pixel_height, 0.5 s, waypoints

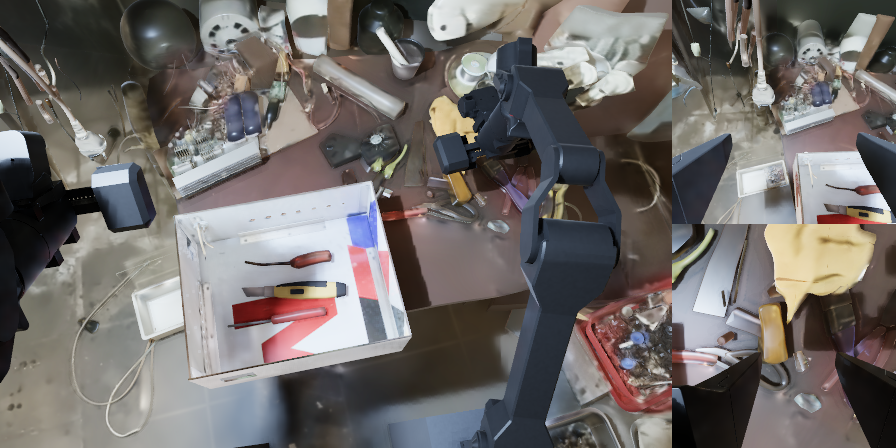R 253 762 444, -1 99 15, 97 -3 26, 52. L -282 474 250, -10 63 77, 99 -3 15, 86. Camera 866, 0 92 39, 100 0 0

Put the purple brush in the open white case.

R500153066507463493502 L076182391
